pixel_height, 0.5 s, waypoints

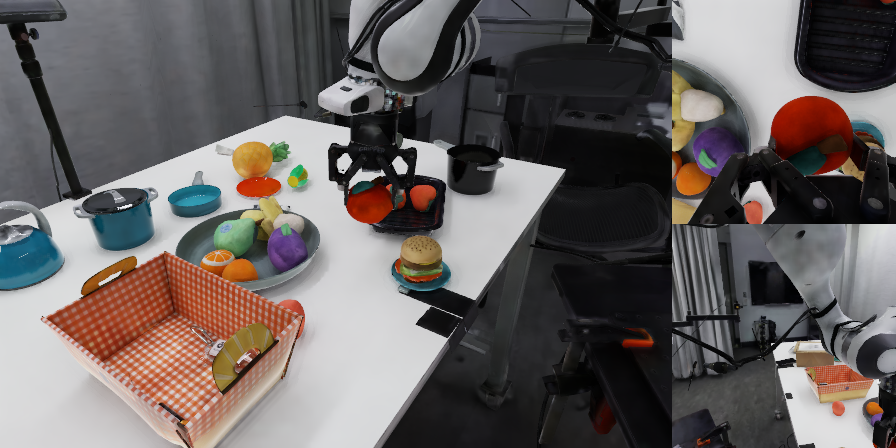R 48 357 699, -4 100 1, 99 4 -13, 75. Camera 458, -1 49 87, 100 3 0

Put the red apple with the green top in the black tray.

R398192087499502496460
